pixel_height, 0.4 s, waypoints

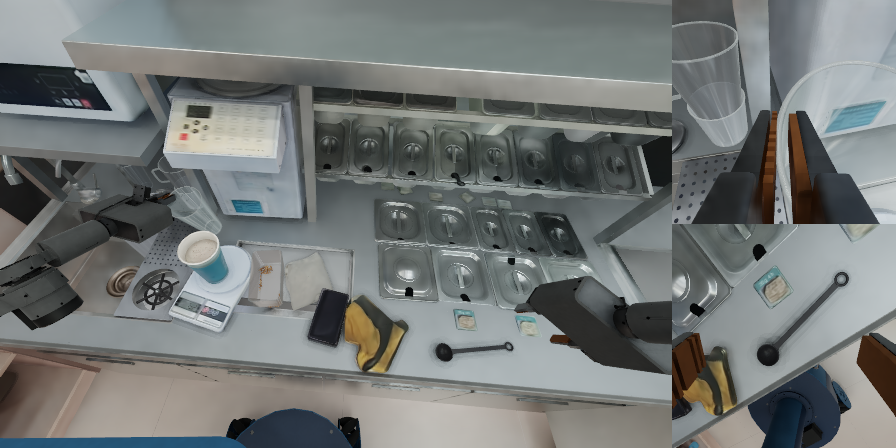R 383 494 148, -3 96 27, 73 21 -65, 68. L -386 512 441, 25 43 87, 96 -2 -27, 5. Base. Camera 908, 3 81 59, 100 -3 0

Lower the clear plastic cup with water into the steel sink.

L086199430485503503495 B500500500
